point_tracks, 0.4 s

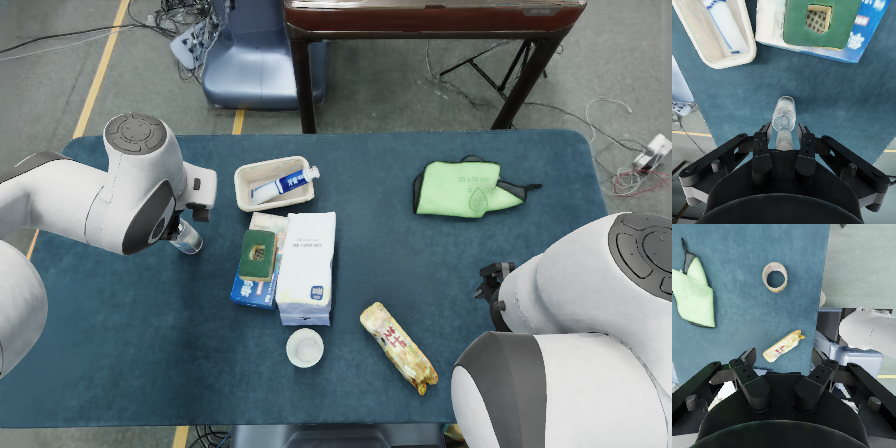R 220 149 548, 2 39 92, 5 92 -39, 85. L -326 -10 770, -24 32 92, 1 95 -32, 42. Camera 876, -1 -38 -92
0: (525.0, 312.0, 0.438)
1: (481.2, 291.2, 0.569)
2: (496.1, 365.7, 0.527)
10: (165.3, 196.7, 0.660)
11: (173.4, 233.8, 0.760)
12: (177.2, 205.2, 0.780)

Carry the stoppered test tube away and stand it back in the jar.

10: (165.2, 196.6, 0.659)
11: (174.6, 224.0, 0.766)
12: (175.9, 214.4, 0.773)
